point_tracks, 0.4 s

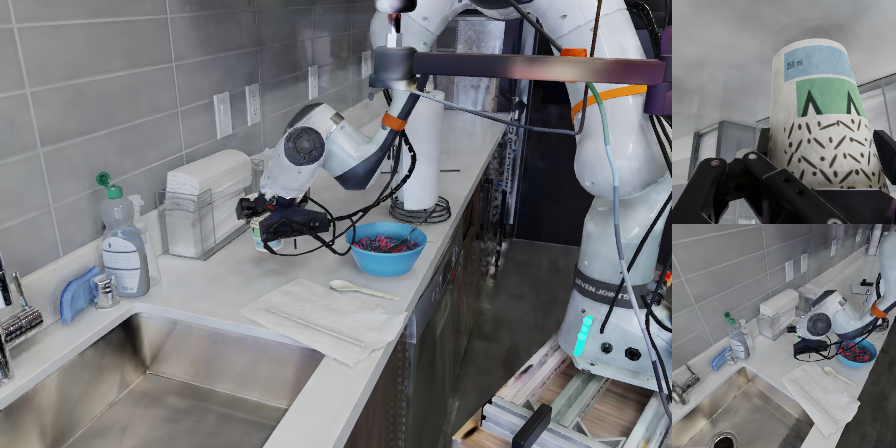R -154 -14 1262, -29 34 89, -92 14 -36, 78. Camera 555, -1 -93 -37
0: (276.7, 196.6, 1.155)
1: (287.1, 214.8, 1.280)
2: (243.6, 220.7, 1.245)

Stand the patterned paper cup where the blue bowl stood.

0: (278.4, 194.3, 1.152)
1: (289.5, 211.9, 1.277)
2: (245.9, 218.3, 1.243)
